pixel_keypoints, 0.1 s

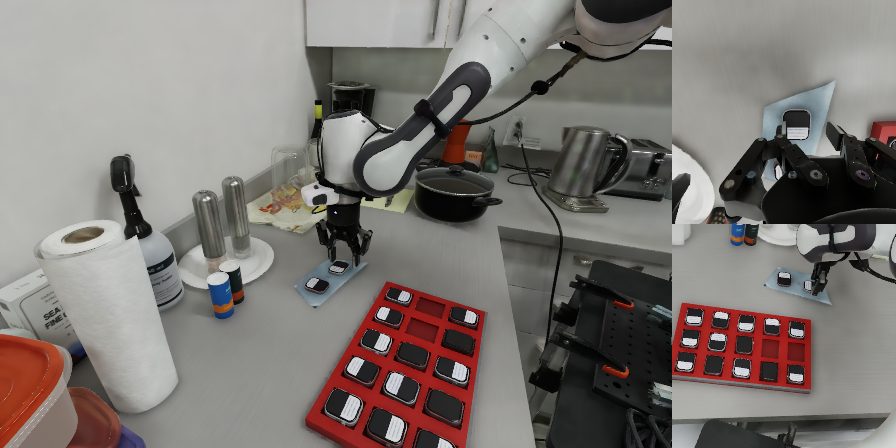R 19 90 782, 2 89 46, 88 20 -43, 56. Camera 483, 2 -88 -48

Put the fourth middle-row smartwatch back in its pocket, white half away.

R505496511492555508517567516
